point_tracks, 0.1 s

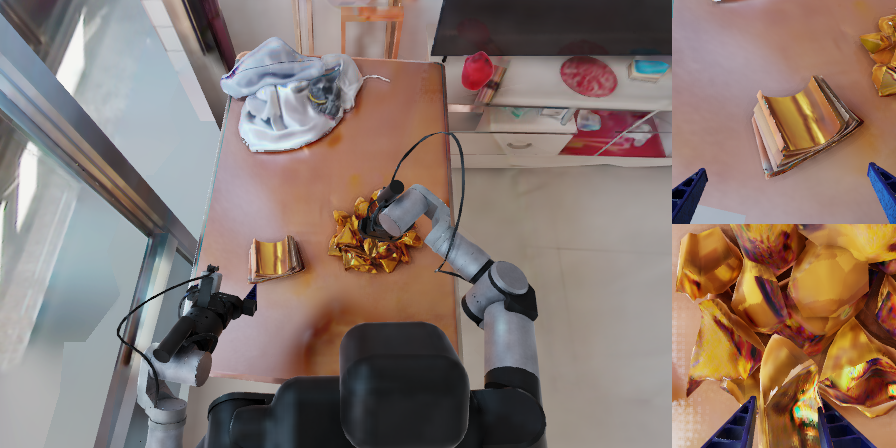R 101 43 1233, -22 21 95, 97 19 18, 38. L -255 146 1075, 23 -50 84, 97 21 -14, 103. Camera 1258, -2 -39 -92
0: (384.7, 230.9, 1.118)
1: (361.4, 236.9, 1.227)
2: (380.6, 240.6, 1.238)
10: (212.9, 314.1, 0.974)
11: (258.2, 287.6, 1.066)
12: (212.4, 276.5, 1.083)

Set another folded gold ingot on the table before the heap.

0: (384.4, 234.7, 1.115)
1: (361.3, 241.1, 1.224)
2: (379.7, 244.0, 1.234)
